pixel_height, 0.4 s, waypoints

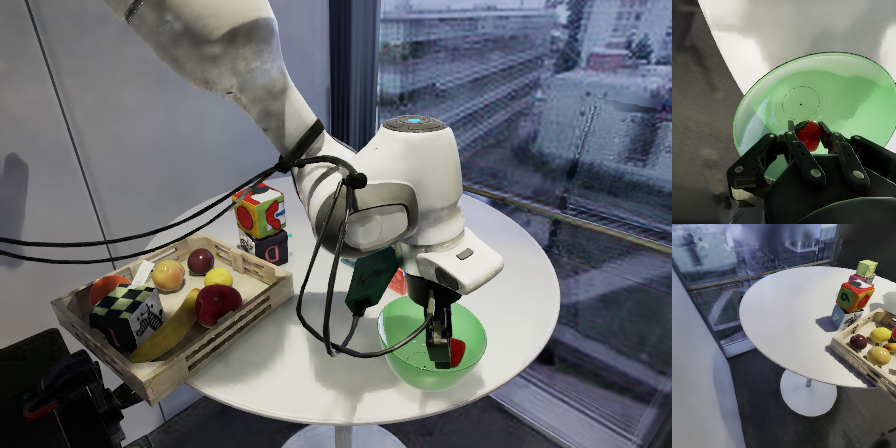R 156 443 420, 21 98 1, 21 -5 98, 39. Camera 483, 0 48 88, 100 0 0

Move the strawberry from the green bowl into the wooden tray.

R401284137498482503461
